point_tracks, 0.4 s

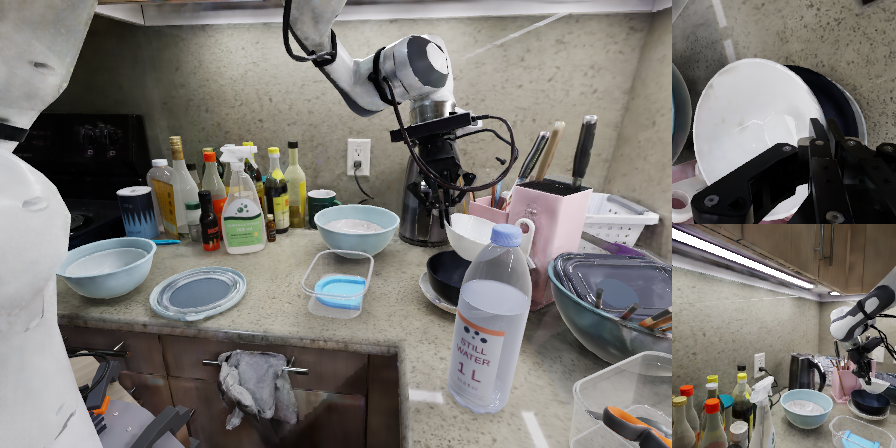R 207 -3 654, 10 99 -5, -88 11 46, 5. Camera 400, 0 -93 -36
0: (438.3, 159.5, 0.661)
1: (452.7, 221.4, 0.649)
2: (438.9, 222.9, 0.660)

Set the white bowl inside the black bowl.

0: (442.9, 161.5, 0.675)
1: (455.0, 222.4, 0.664)
2: (444.3, 223.5, 0.673)
